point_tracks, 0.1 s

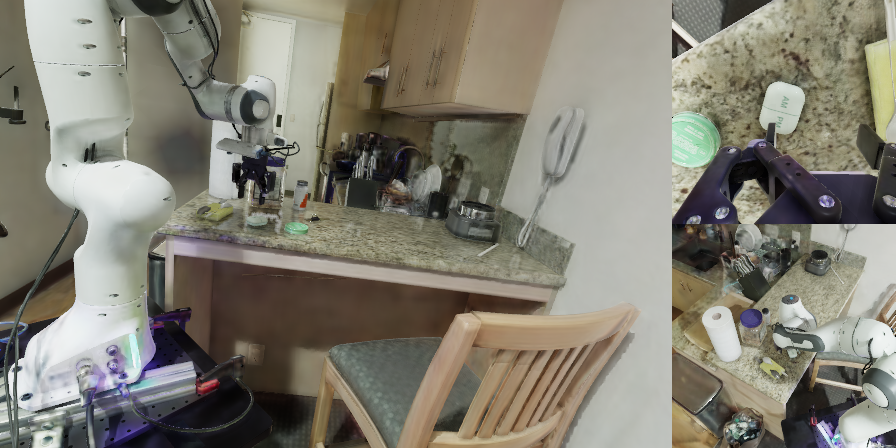R -258 -73 1074, -16 94 30, -89 -27 37, 73. Camera 349, 16 -94 -29
0: (254.5, 160.5, 1.038)
1: (263.5, 203.6, 1.057)
2: (238.9, 196.1, 1.091)

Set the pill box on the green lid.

0: (261.2, 166.8, 1.030)
1: (267.9, 210.6, 1.039)
2: (247.2, 202.4, 1.089)
